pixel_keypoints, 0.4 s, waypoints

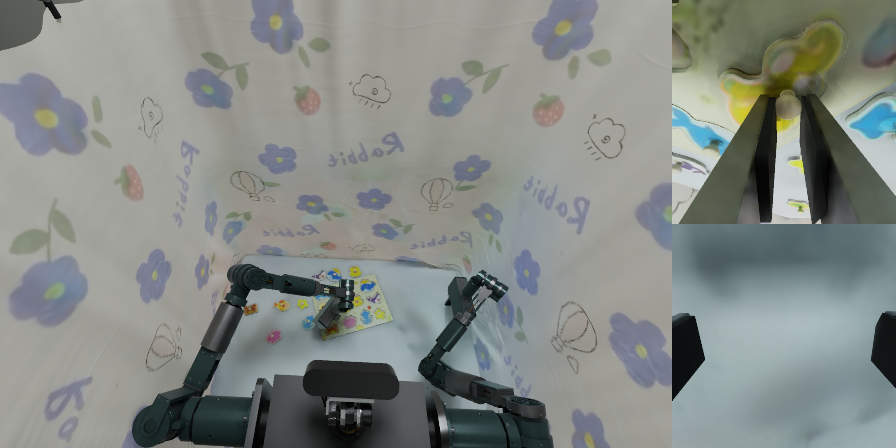R 448 351 1216, -6 64 76, -4 76 -65, 80. L -51 352 1273, -30 30 90, -60 67 -43, 10. Camera 1251, 0 -62 -79

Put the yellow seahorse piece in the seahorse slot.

R625612499611615499616651499 L496626499483637495492621503
